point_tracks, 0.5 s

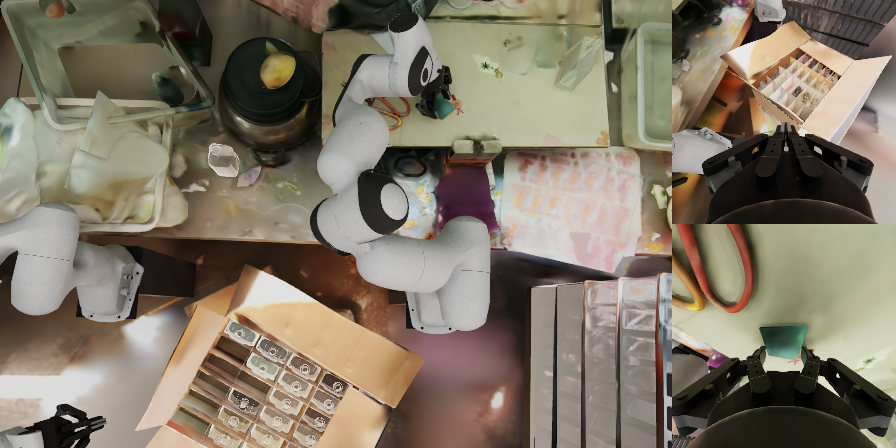R 289 -330 1373, 42 37 83, 53 -84 10, 56. L -531 442 1096, 51 3 86, 22 96 -16, 1. Camera 1456, 0 -17 -99
0: (428.7, 78.7, 1.273)
1: (433.5, 116.3, 1.369)
2: (447.2, 93.9, 1.377)
10: (40.7, 442.7, 0.993)
11: (96.7, 428.6, 1.095)
12: (95.4, 418.7, 1.098)

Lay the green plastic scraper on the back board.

0: (428.8, 78.9, 1.273)
1: (432.0, 118.9, 1.368)
2: (448.7, 91.8, 1.378)
10: (40.7, 442.7, 0.993)
11: (96.7, 428.3, 1.095)
12: (95.4, 418.9, 1.098)
